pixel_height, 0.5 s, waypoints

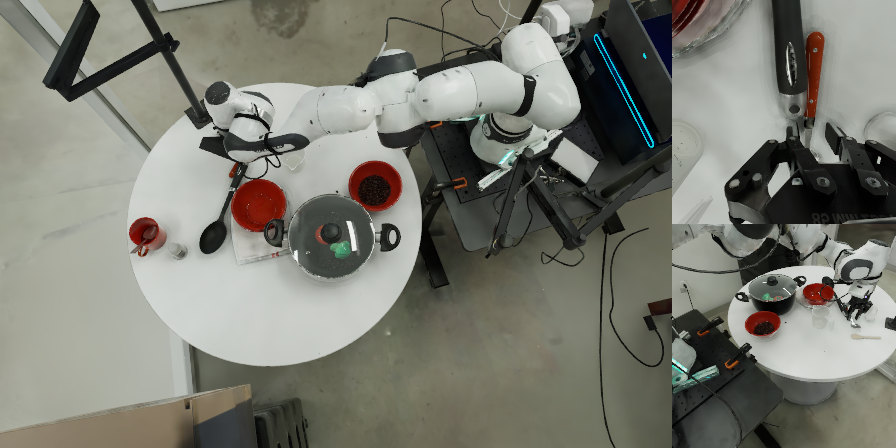R -299 1418 654, 1 100 0, -92 1 40, 38. Camera 1430, 0 96 27, 100 0 0

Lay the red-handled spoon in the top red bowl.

R244148013500500500462
